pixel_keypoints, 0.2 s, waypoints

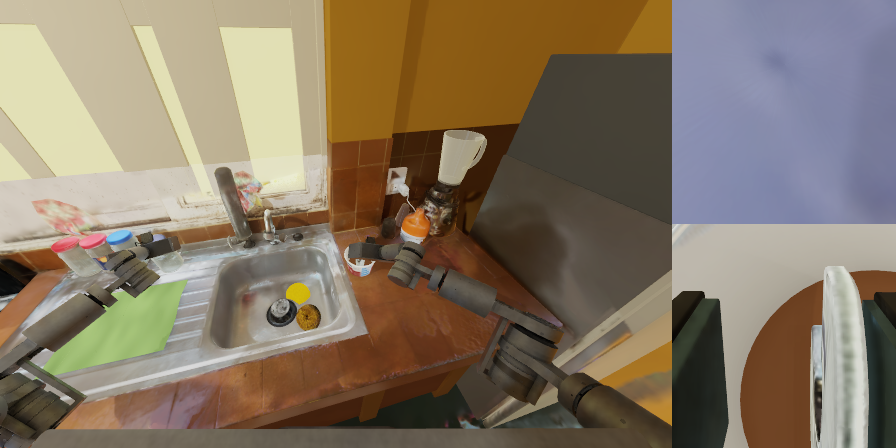R 87 107 798, -34 16 93, 94 15 32, 25. L -606 80 780, -39 -1 92, 88 -29 37, 71. Base. Camera 809, 0 -80 -60

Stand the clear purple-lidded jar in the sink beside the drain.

R545538465519539468533541473 L314539472339527473313538480 B500500500
